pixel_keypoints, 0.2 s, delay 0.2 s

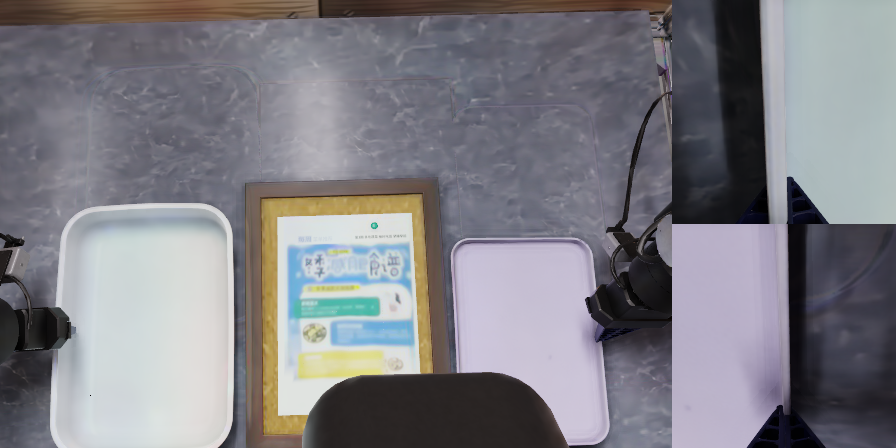R 390 165 1096, -21 48 85, 97 3 23, 3. L -384 151 1067, 27 6 96, 96 -9 -26, 7. Camera 1123, 0 -24 -97

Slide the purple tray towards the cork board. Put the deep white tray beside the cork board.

R808618500756664501767664500 L179670502243660502231661501
